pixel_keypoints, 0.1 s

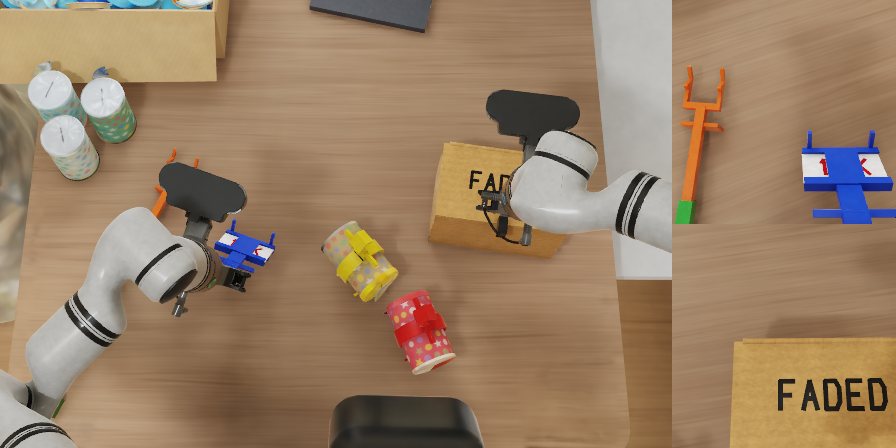R 217 -19 1234, 3 8 100, 99 14 -4, 0. L -145 63 1253, 10 9 99, 94 33 -12, 20. Camera 1324, 0 -34 -94

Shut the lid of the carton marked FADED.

R697456474669466476686469477 L368562490394587491379578489
